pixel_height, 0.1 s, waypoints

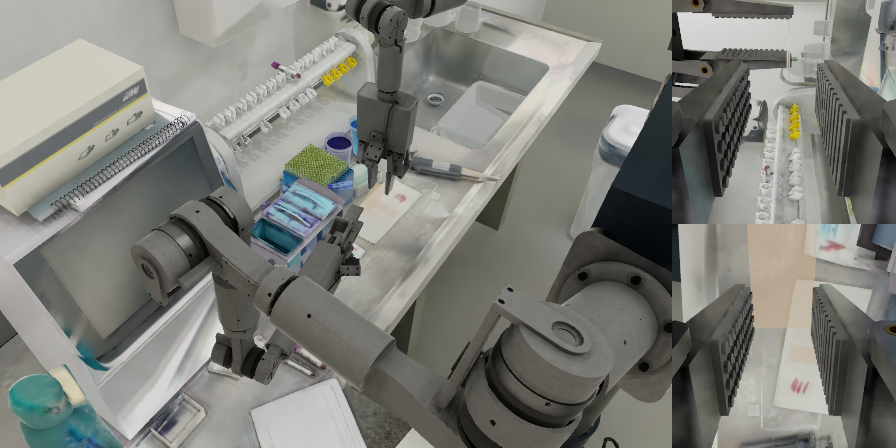R 83 745 796, 0 100 1, -88 -1 47, 25. L 31 755 709, 41 -1 91, 2 100 0, 28. Camera 961, 0 73 68, 100 0 0

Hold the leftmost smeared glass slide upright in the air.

R381182218500497500496 L356220206500502502501
